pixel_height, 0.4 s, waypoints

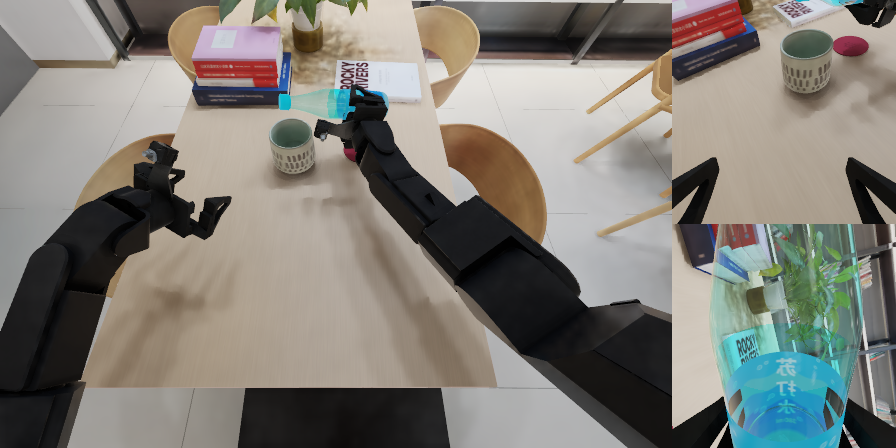R 36 425 545, -26 0 96, 22 -97 6, 55. L -236 430 317, 35 52 78, 87 12 -48, 99. Base. Camera 558, 0 87 49, 100 0 0

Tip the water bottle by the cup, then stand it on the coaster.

R348098139501499500460 L202188128500500500500 B500500500
